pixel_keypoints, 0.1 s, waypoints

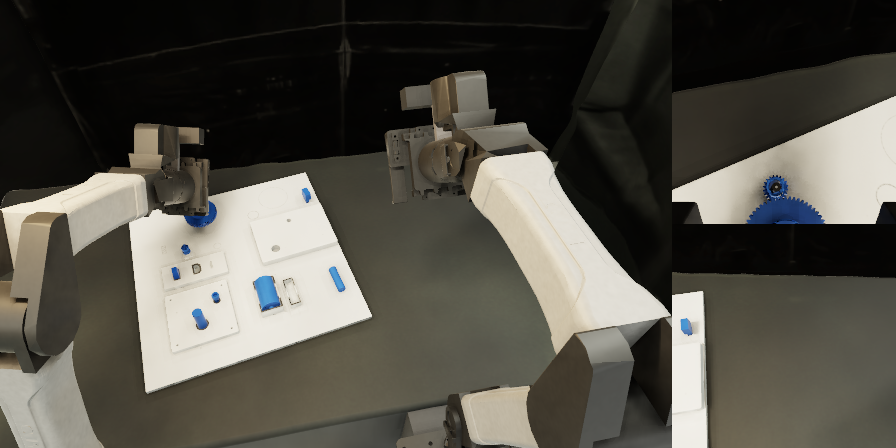R 133 -49 705, -13 -9 99, 98 -14 12, 74. L -268 -30 866, 4 -10 99, 100 5 -4, 30. Camera 716, 0 -64 -77

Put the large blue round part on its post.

R613456501556460501613449501 L337490505368482505357481504
